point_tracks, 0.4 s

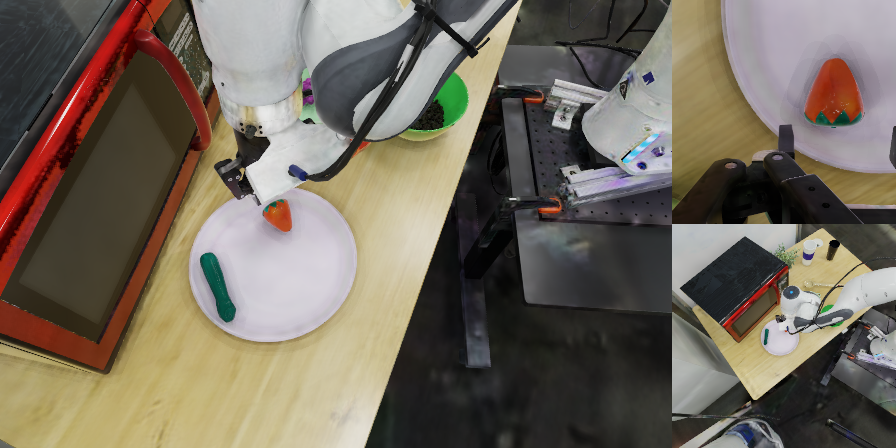R -86 -52 641, -3 46 89, -83 48 -28, 58. Camera 637, 0 -45 -89
0: (266.9, 133.7, 0.534)
1: (299.4, 175.2, 0.652)
2: (251.5, 200.4, 0.630)

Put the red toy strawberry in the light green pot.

0: (259.4, 142.6, 0.540)
1: (296.5, 181.4, 0.657)
2: (248.3, 206.3, 0.638)
